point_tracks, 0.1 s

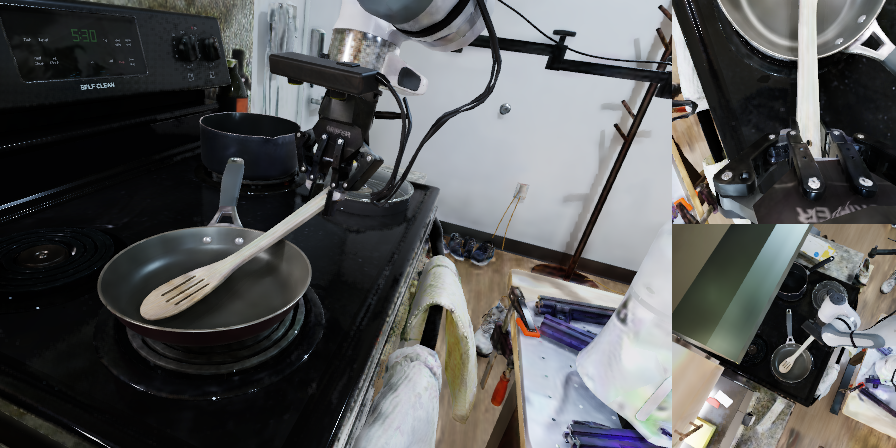R -19 -28 552, -27 93 25, -79 -36 50, 26. Camera 300, 12 -89 -44
0: (345.6, 118.0, 0.523)
1: (335.0, 209.4, 0.541)
2: (309.6, 198.4, 0.564)

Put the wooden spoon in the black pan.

0: (345.7, 118.2, 0.523)
1: (329.2, 207.0, 0.546)
2: (315.4, 201.0, 0.559)
